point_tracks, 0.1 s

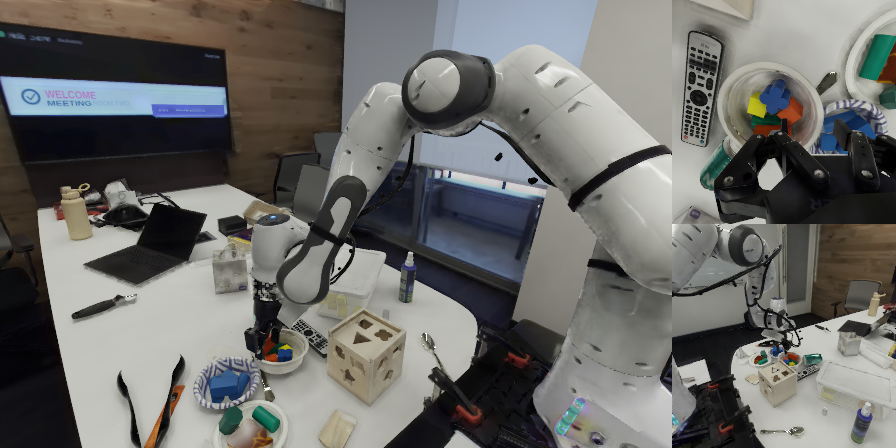R -168 303 801, -11 92 39, -45 30 -84, 59. Camera 669, 3 -94 -35
0: (269.0, 307.9, 0.755)
1: (277.3, 338.2, 0.835)
2: (257.0, 358.4, 0.768)

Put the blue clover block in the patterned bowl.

0: (274.0, 301.1, 0.777)
1: (278.9, 333.6, 0.852)
2: (266.4, 353.8, 0.777)
